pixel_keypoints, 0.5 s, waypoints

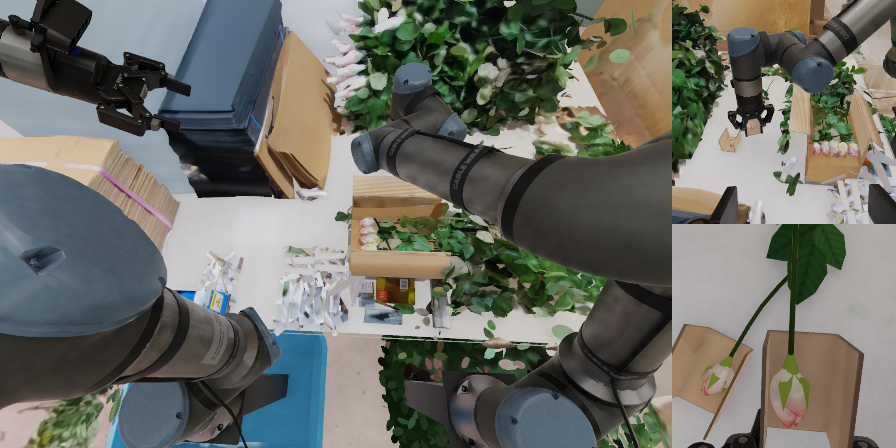R 180 -159 859, 8 44 89, 32 84 -44, 47. L -259 -199 496, 88 19 44, 4 88 -47, 88. Camera 761, -3 -46 -89

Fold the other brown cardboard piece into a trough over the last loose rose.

R562376500555408498561430503 L266286500
